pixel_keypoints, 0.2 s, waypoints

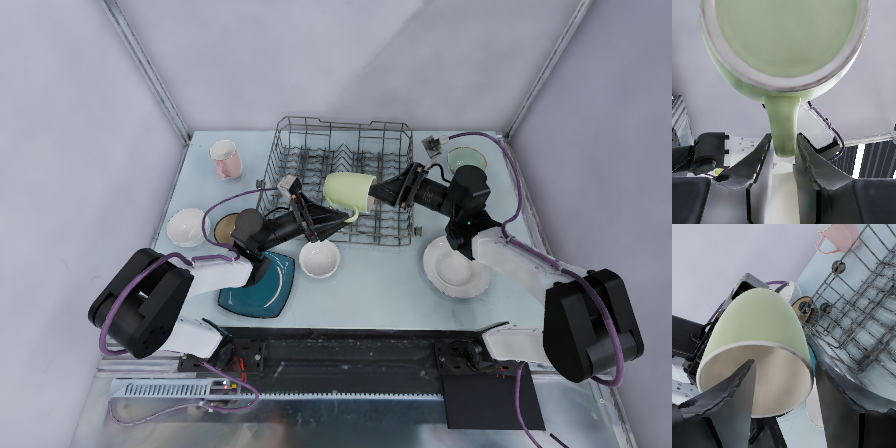R 86 -79 723, -86 -43 28, 36 -13 92, 42. L 14 -14 689, 91 -41 2, -20 -48 -85, 13. Camera 855, -2 -51 -86

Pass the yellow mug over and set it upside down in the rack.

R603497490548465501555464500 L454523494505485500507492484
